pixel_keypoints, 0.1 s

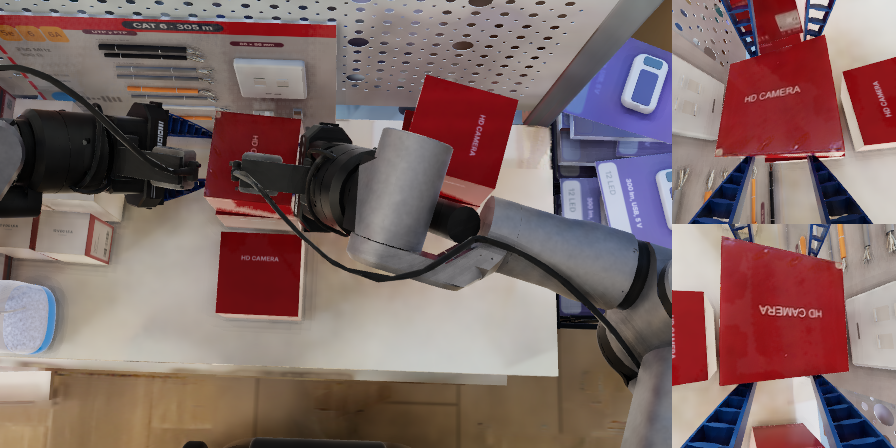R -42 -69 872, -37 -18 91, 10 -98 -15, 51. L -164 -83 878, 72 -4 69, -9 98 15, 51. Camera 994, 0 -19 -98

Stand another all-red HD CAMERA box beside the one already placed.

R495436494456457494462378494 L289400497375443497379365497
